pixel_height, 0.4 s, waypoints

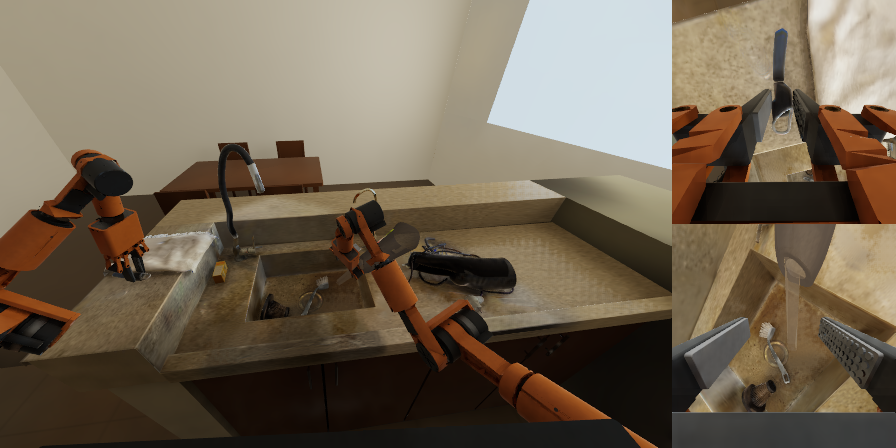R 33 561 557, 5 87 49, 64 34 -68, 72. L -563 449 426, -27 96 3, 13 1 99, 23. Base. Camera 792, 0 56 83, 100 1 0

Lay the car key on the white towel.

R346266230 L146258345503499498477 B500500500
